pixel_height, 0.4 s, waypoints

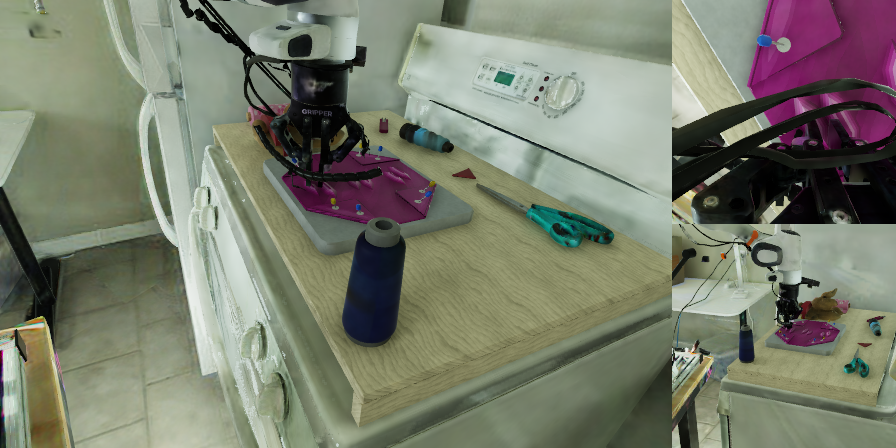R -20 248 530, -3 100 0, 100 3 -7, 14. Camera 348, 2 53 85, 100 -5 0

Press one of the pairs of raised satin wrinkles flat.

R318189080501500496499
